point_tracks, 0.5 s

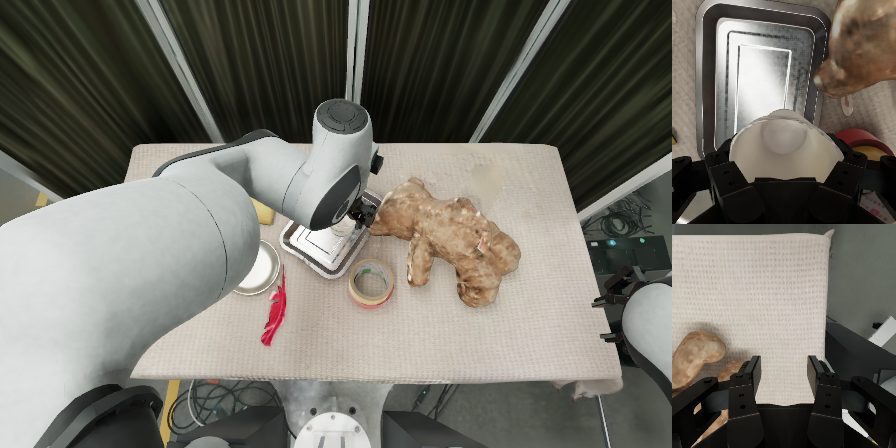R 440 154 576, 0 38 93, 0 93 -38, 42. L 14 -15 771, 1 39 92, 89 42 -19, 70. Camera 838, -1 -38 -92
0: (672.9, 307.6, 0.465)
1: (602.8, 300.3, 0.588)
2: (613.8, 339.6, 0.564)
10: (342.4, 190.5, 0.661)
11: (360.9, 225.7, 0.762)
12: (324.1, 208.4, 0.780)

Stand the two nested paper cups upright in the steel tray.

0: (672.9, 307.7, 0.465)
1: (602.8, 300.2, 0.588)
2: (613.9, 339.9, 0.564)
10: (332.5, 186.5, 0.713)
11: (350.3, 220.4, 0.815)
12: (316.8, 202.7, 0.833)
